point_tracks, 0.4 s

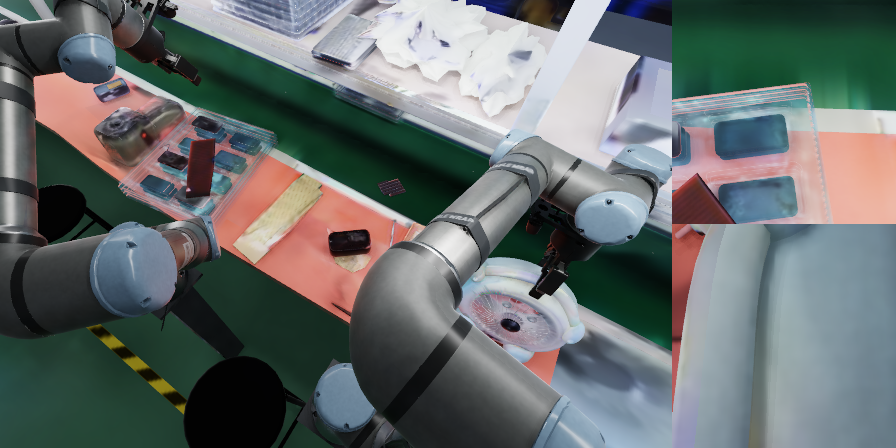R 428 126 752, -15 71 69, 55 -52 66, 86. L -363 -355 848, 24 13 96, 85 44 -27, 87. Camera 944, -1 -55 -84
0: (570.6, 245.2, 0.670)
1: (531.9, 299.2, 0.717)
2: (540.4, 268.0, 0.787)
10: (147.7, 45.6, 0.733)
11: (202.0, 83.8, 0.833)
12: (169.2, 69.3, 0.863)

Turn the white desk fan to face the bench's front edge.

0: (568.3, 246.0, 0.675)
1: (532.5, 293.8, 0.735)
2: (537.4, 274.6, 0.779)
